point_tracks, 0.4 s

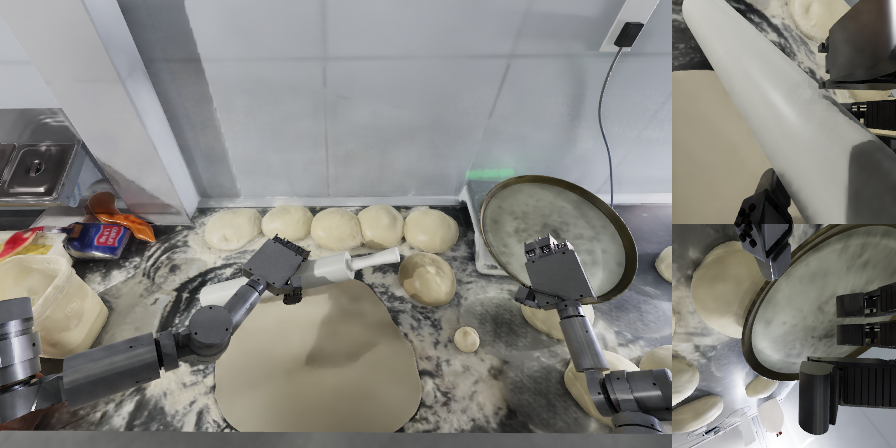R 510 128 770, 52 32 79, -36 92 -14, 63, tips -60 -57 143, -76 -127 142, -53 -148 141, -6 -90 64. L -118 146 827, 0 69 72, 0 -72 69, 55, tips -57 71 136, -63 131 122, -33 139 122, -11 105 33. Base. Camera 803, -1 -69 -73
0: (548.5, 266.6, 0.675)
1: (552.6, 261.1, 0.775)
2: (543.6, 293.7, 0.764)
3: (-0.060, -0.057, 0.143)
4: (-0.076, -0.127, 0.142)
5: (-0.053, -0.148, 0.141)
6: (-0.006, -0.090, 0.064)
10: (284.6, 250.9, 0.740)
11: (291.6, 268.5, 0.853)
12: (288.6, 293.0, 0.801)
13: (-0.057, 0.071, 0.136)
14: (-0.063, 0.131, 0.122)
15: (-0.033, 0.139, 0.122)
16: (-0.011, 0.105, 0.033)
base: (0.000, 0.000, 0.000)

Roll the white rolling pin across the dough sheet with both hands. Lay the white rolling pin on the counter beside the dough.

0: (548.4, 266.6, 0.675)
1: (552.7, 260.6, 0.776)
2: (543.3, 294.3, 0.764)
10: (282.6, 248.5, 0.738)
11: (289.8, 270.1, 0.842)
12: (288.7, 285.5, 0.810)
14: (-0.063, 0.131, 0.123)
15: (-0.033, 0.140, 0.122)
